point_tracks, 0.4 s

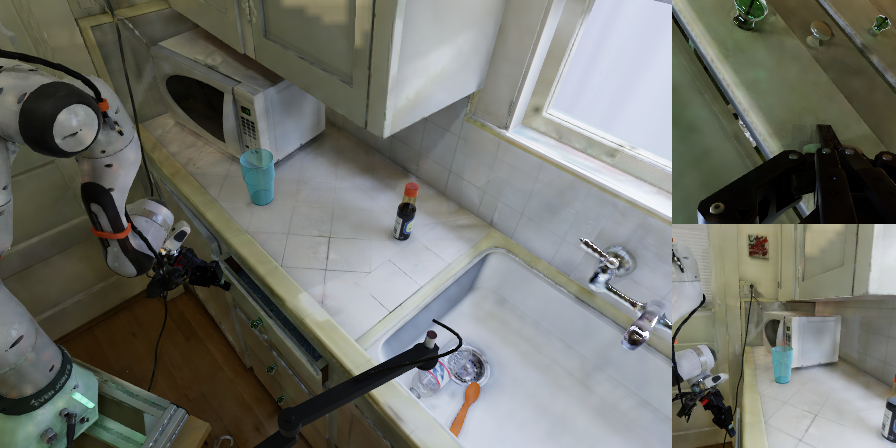R -296 166 1158, 69 53 49, -71 39 59, 0. Camera 827, 1 -70 -72
0: (187.3, 264.3, 1.099)
1: (228.0, 284.6, 1.152)
2: (223.8, 286.9, 1.163)

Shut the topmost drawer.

0: (196.4, 260.9, 1.116)
1: (237.3, 278.8, 1.169)
2: (233.4, 281.0, 1.182)
